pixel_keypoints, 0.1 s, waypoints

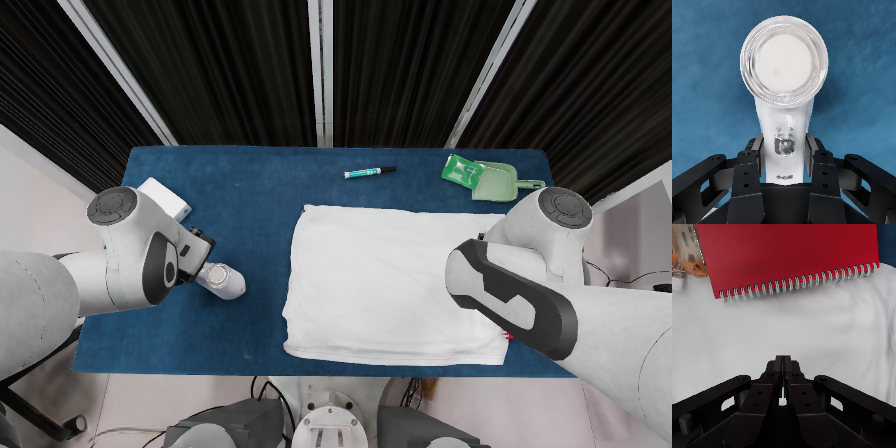R 301 103 776, -1 38 92, -8 92 -38, 1. L -322 95 815, -1 37 93, -40 85 -35, 33. Camera 869, 1 -38 -93

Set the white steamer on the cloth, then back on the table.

R661546499638551509639592489 L337545498347596489369542506
